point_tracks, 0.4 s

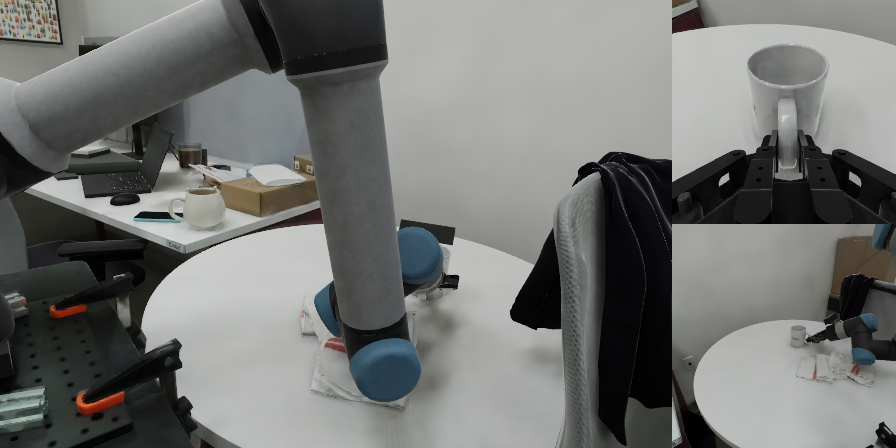R 172 112 862, 24 25 94, 95 16 -28, 15. Camera 429, 5 -95 -32
0: (420.7, 272.1, 0.750)
1: (415.3, 279.5, 0.867)
2: (433.0, 282.9, 0.857)

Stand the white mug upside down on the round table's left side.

0: (422.7, 254.9, 0.741)
1: (420.2, 265.4, 0.856)
2: (430.6, 267.4, 0.851)
